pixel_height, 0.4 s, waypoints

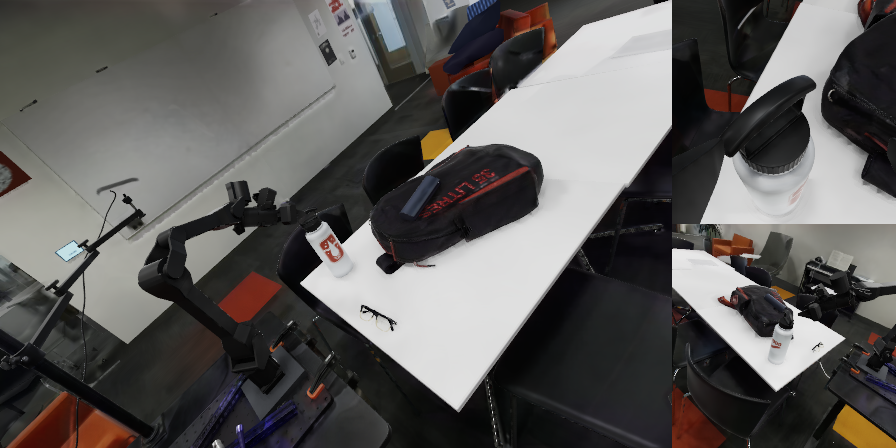R -363 377 895, 46 61 64, 82 -2 -57, 86. Camera 690, -25 45 86, 88 48 0

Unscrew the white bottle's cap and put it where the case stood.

R279231296505493498501
